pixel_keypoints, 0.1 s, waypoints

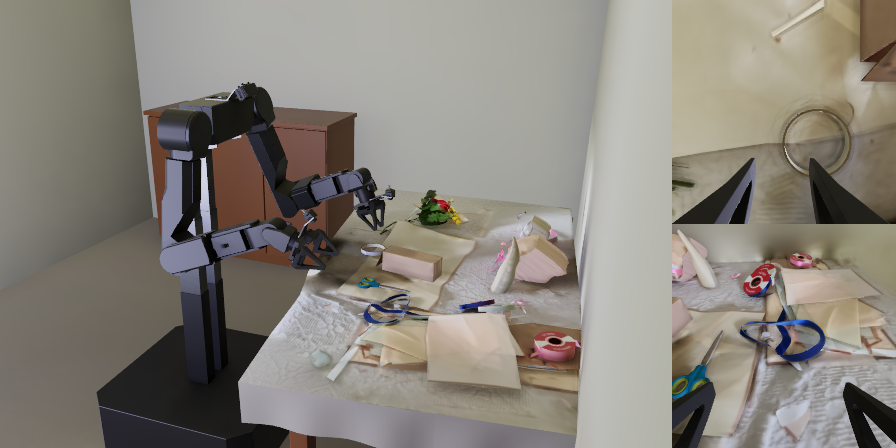R -21 94 1667, 88 45 -18, -34 32 -88, 99. L 139 4 2073, 36 93 9, -54 28 -79, 40. Camera 795, 0 -94 -34

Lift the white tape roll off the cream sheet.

R454523500 L531471505540524507546517503
